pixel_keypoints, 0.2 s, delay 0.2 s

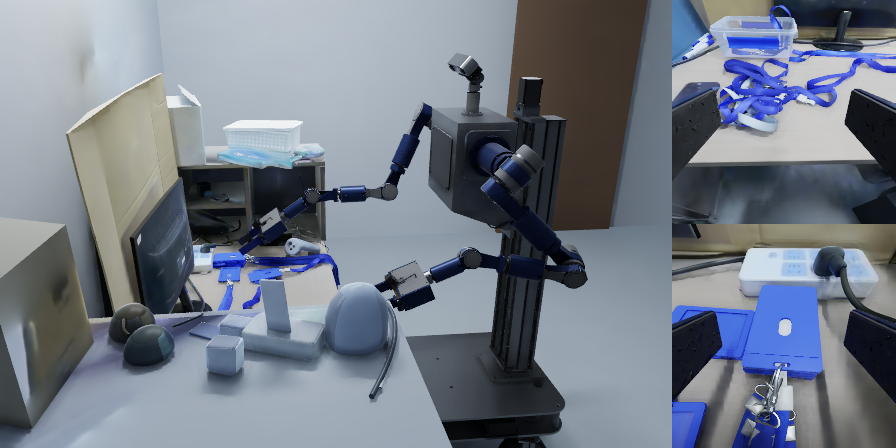R -333 77 2113, -82 57 3, -19 -33 92, 86. L 78 212 1565, -92 39 4, -10 -35 93, 86. Camera 869, 0 -94 -34

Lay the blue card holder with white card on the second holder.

R432508503405545503404528503 L571592499526604499532633499
